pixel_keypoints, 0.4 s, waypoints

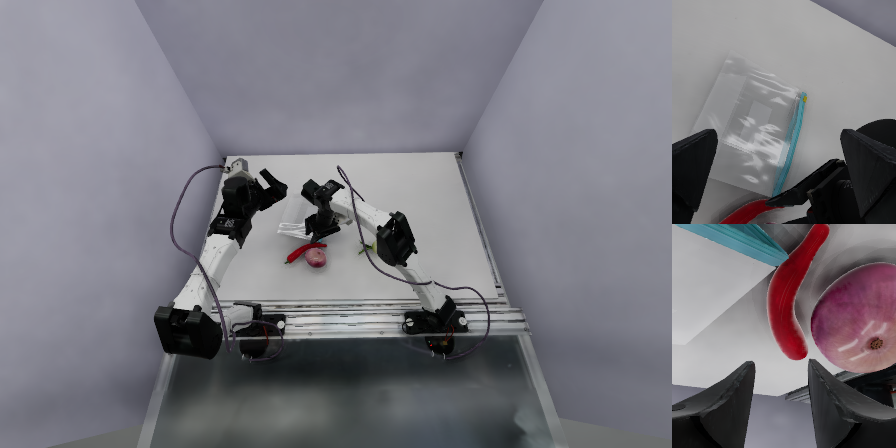R -90 48 978, -19 57 80, 47 77 -44, 38. L -206 -107 860, 16 -59 79, 83 -35 -43, 89. Camera 951, -2 -50 -87

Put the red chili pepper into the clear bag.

R476506556471525548475540554 L423482500
